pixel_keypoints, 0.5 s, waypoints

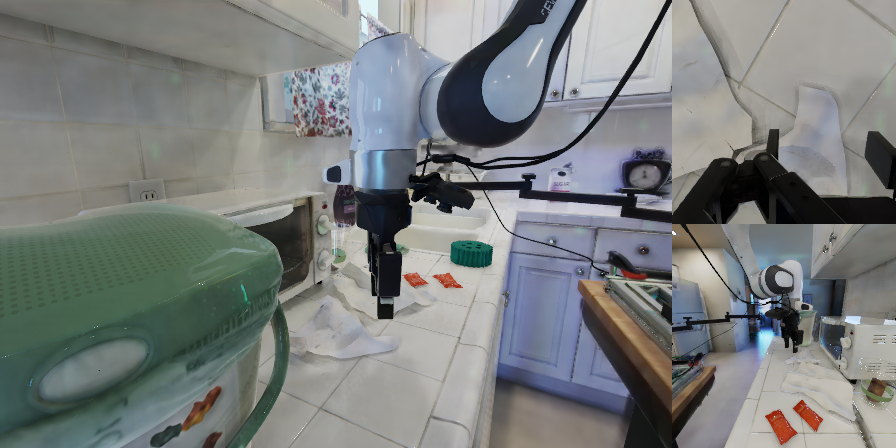R 66 114 472, 3 97 23, 0 23 -97, 66. Camera 287, -2 -97 -23

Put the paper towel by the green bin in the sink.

R546555524540646523550697517
